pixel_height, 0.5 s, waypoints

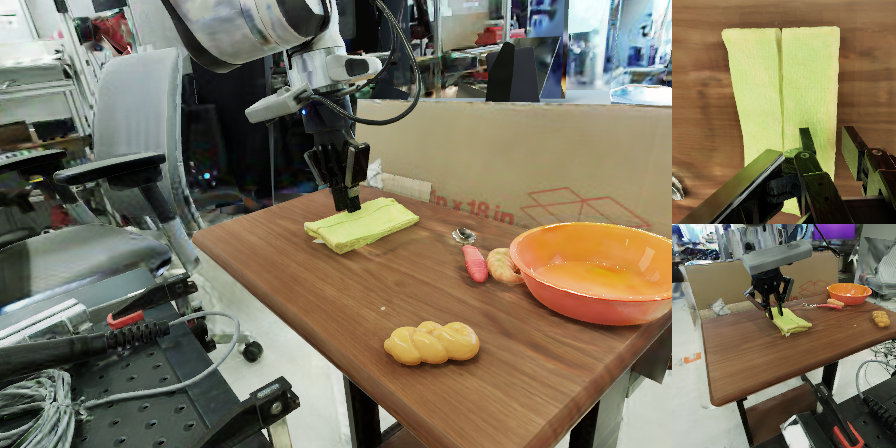R -9 218 614, 10 99 -14, -58 17 80, 27. Camera 258, -5 38 92, 99 12 0

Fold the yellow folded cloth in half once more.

R347146128500500500533
